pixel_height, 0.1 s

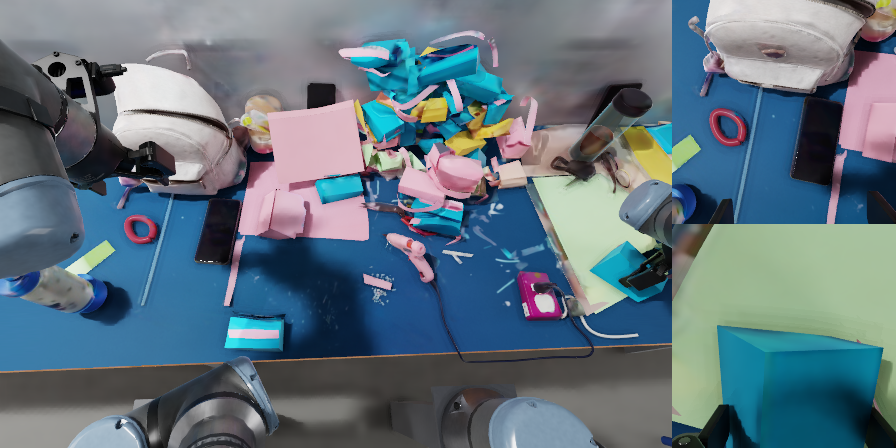R 665 717 249, -1 100 0, 77 0 64, 87. L -291 460 290, -5 97 25, 98 0 19, 88. Camera 743, 2 90 44, 100 -3 0

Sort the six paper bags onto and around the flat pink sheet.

R633271026500500500480 L136185283500500500500
